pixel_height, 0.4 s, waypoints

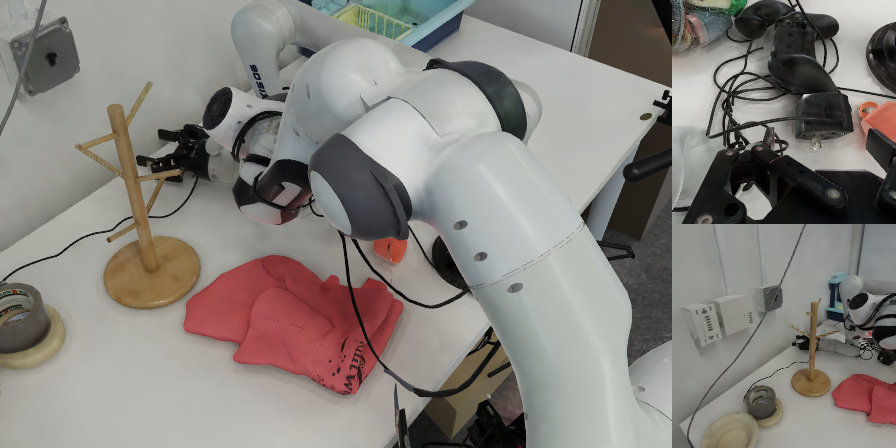R 23 890 1004, 56 77 32, 50 0 -86, 87. Camera 974, 0 69 72, 100 0 0

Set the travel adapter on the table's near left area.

R370213026496488494500
